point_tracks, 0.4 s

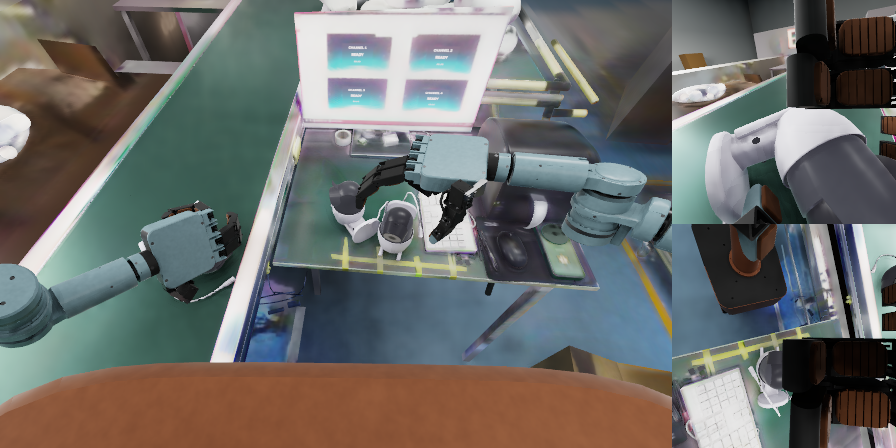R 131 -13 556, 0 74 68, 73 46 -51, 121, tips -78 -50 122, -114 -186 107, -89 -198 103, -14 -81 60, 5 -91 52. L -293 38 643, -70 -12 70, 58 -67 46, 118, tips -78 57 118, -106 190 104, -81 201 100, -12 82 60, 8 91 52. Base. Camera 692, -1 -62 -79
0: (424.0, 156.1, 0.475)
1: (379.1, 199.6, 0.592)
2: (448.0, 236.4, 0.521)
3: (-0.078, -0.050, 0.122)
4: (-0.114, -0.186, 0.107)
5: (-0.089, -0.198, 0.103)
6: (-0.014, -0.081, 0.060)
7: (0.005, -0.091, 0.052)
10: (216.7, 254.0, 0.559)
11: (216.0, 220.0, 0.675)
12: (161.9, 268.4, 0.611)
13: (-0.078, 0.057, 0.118)
14: (-0.106, 0.190, 0.104)
15: (-0.081, 0.201, 0.100)
16: (-0.012, 0.082, 0.060)
17: (0.008, 0.091, 0.052)
base: (0.000, 0.000, 0.000)

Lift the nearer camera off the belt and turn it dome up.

0: (424.0, 156.0, 0.475)
1: (378.7, 199.3, 0.593)
2: (448.6, 236.6, 0.520)
3: (-0.077, -0.050, 0.121)
4: (-0.113, -0.186, 0.107)
6: (-0.014, -0.081, 0.061)
10: (215.8, 253.6, 0.563)
11: (215.4, 219.7, 0.679)
12: (161.3, 268.0, 0.615)
14: (-0.107, 0.190, 0.104)
15: (-0.082, 0.202, 0.100)
16: (-0.012, 0.082, 0.061)
